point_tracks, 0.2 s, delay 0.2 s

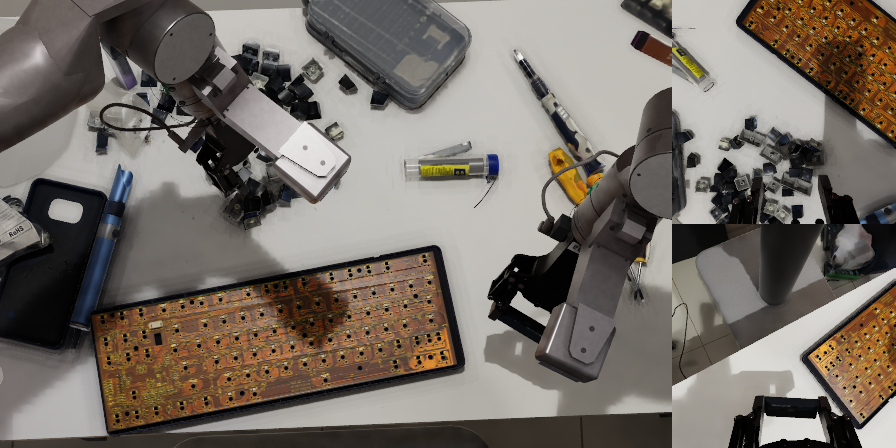R 177 90 1001, -30 57 77, -88 -47 0, 51. L -74 -61 1028, 22 37 90, -64 75 -15, 52. Camera 1084, 0 -26 -97
0: (589.0, 250.9, 0.908)
1: (561.0, 339.8, 1.001)
2: (493.0, 303.8, 1.001)
10: (217.7, 100.4, 0.919)
11: (233.2, 188.6, 1.022)
12: (282.7, 132.0, 1.033)

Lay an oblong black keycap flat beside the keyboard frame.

0: (567.9, 297.2, 0.911)
1: (567.7, 339.6, 1.023)
2: (503.7, 334.5, 1.021)
10: (206.1, 100.2, 0.949)
11: (192.2, 164.6, 1.060)
12: (257.8, 129.0, 1.068)
